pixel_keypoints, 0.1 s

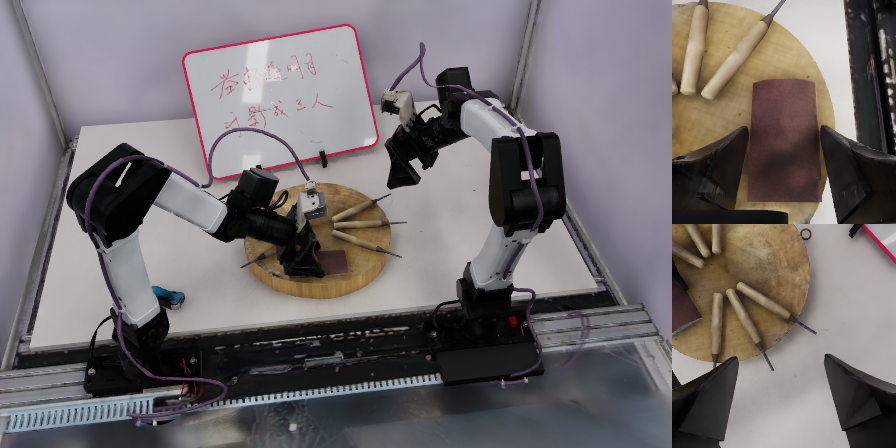R 123 -110 1366, -71 26 65, 38 -64 67, 84. L -35 65 1340, 86 28 42, 13 68 -72, 66. Camera 1041, 0 -72 -69

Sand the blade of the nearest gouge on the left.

R610388500553442499570394501 L427526502485573504480529501
